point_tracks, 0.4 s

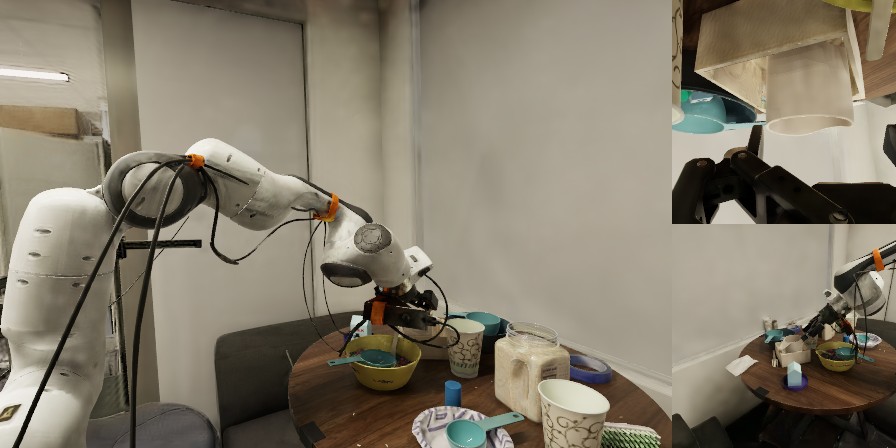R 200 226 863, 39 59 70, -87 -1 49, 88. Camera 406, -2 -100 -6
0: (400.4, 289.2, 0.779)
1: (432.7, 312.7, 0.837)
2: (392.5, 307.1, 0.890)

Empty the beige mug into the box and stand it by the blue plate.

0: (405.8, 297.9, 0.799)
1: (436.9, 320.4, 0.856)
2: (397.4, 314.2, 0.909)
